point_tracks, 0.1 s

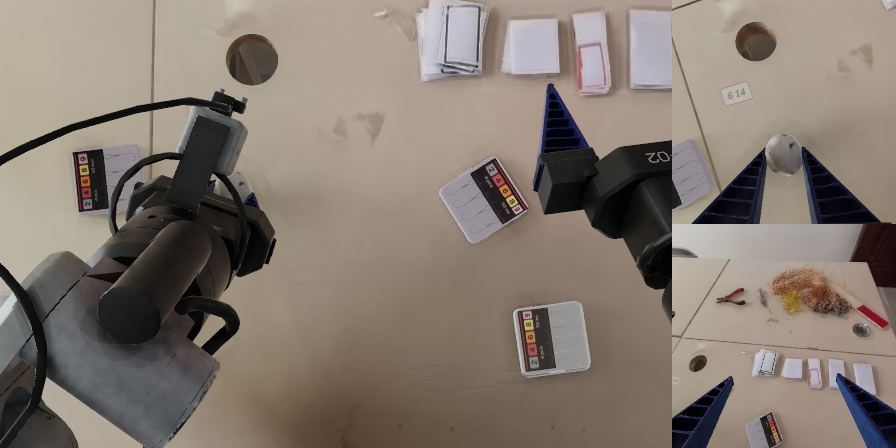R 197 -92 483, -13 -78 61, 99 -13 3, 103. L -99 -30 685, 16 -41 90, 94 34 -1, 35. Camera 721, 1 -6 -100
0: (710.1, 226.9, 0.410)
1: (540.5, 97.6, 0.481)
2: (720.7, 74.0, 0.485)
10: (188.8, 247.7, 0.578)
11: (258.9, 202.0, 0.685)
12: (204.8, 182.4, 0.686)

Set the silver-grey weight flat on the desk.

10: (235.9, 193.1, 0.562)
11: (283.1, 147.7, 0.669)
12: (262.8, 140.4, 0.670)
